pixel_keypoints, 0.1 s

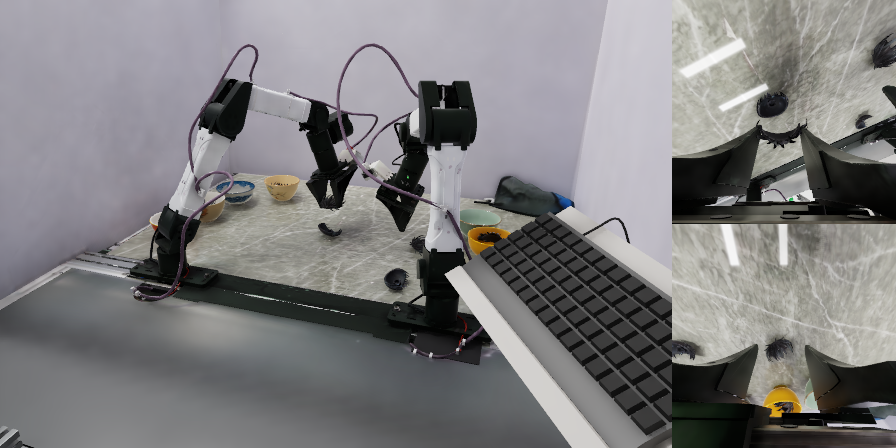R 172 -17 1325, -32 76 57, 34 -47 81, 77. L -12 -60 1389, 31 86 39, 73 5 -68, 62. Camera 592, 0 -92 -40

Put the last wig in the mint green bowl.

R589431498576508490576478498 L488410501505477506482473494
